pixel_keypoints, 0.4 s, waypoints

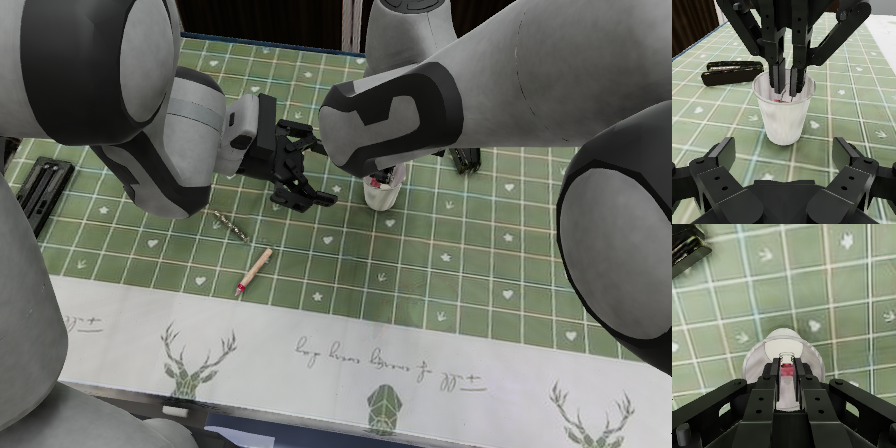R 77 -84 856, 0 46 89, -30 85 -44, 11. L -7 -77 875, 87 22 44, 2 89 -46, 85. Camera 812, 0 -46 -89

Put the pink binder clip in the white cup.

R556349511552412506547428513 L425397500496472498495386502
